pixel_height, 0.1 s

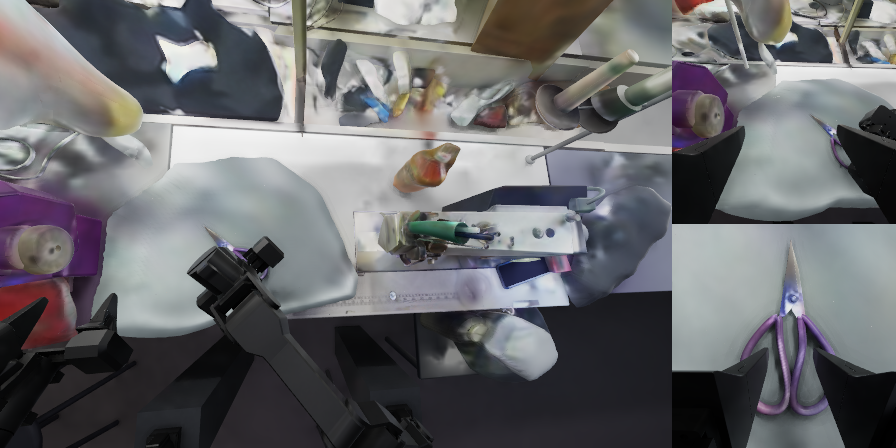R -143 616 0, -32 90 31, 70 0 71, 41. L -316 413 -53, -3 66 75, 100 -1 5, 86. Camera 701, 13 98 17, 99 -14 0

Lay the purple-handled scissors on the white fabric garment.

R242272117500500500499 L076304288
